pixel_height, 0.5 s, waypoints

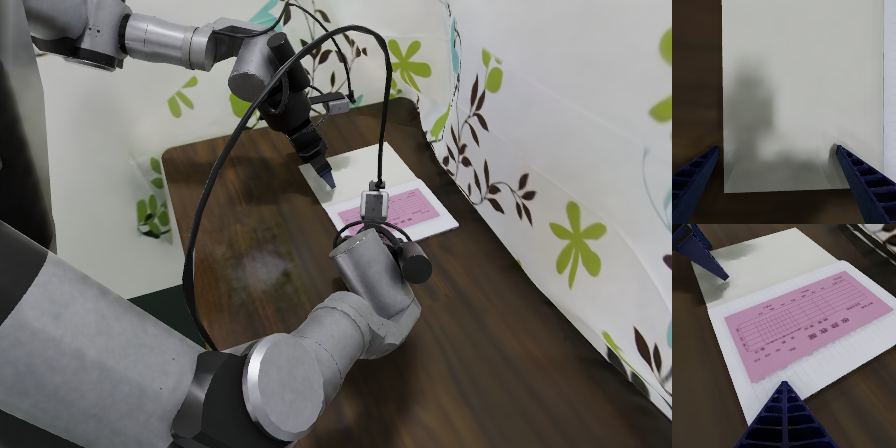R 66 684 606, 4 57 82, 100 0 -5, 0. L -27 686 816, 41 90 13, 40 -5 -91, 103. Camera 702, 0 72 69, 100 0 0

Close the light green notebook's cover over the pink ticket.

R373250011499500500501 L325173016500500500501
